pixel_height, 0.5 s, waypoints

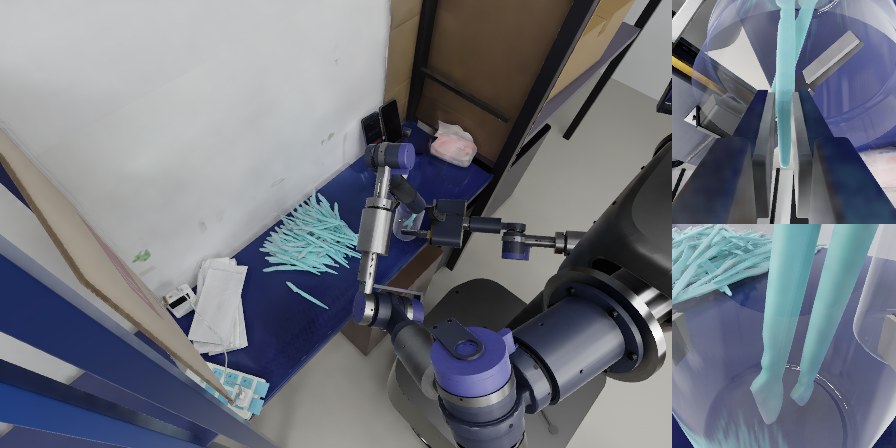R 224 1100 712, -93 28 26, 27 0 96, 84. L 229 1010 710, 47 87 17, -50 10 86, 7. Camera 1160, 0 84 54, 100 0 0

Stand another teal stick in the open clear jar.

R408220058498502498496 L415203152500499500515
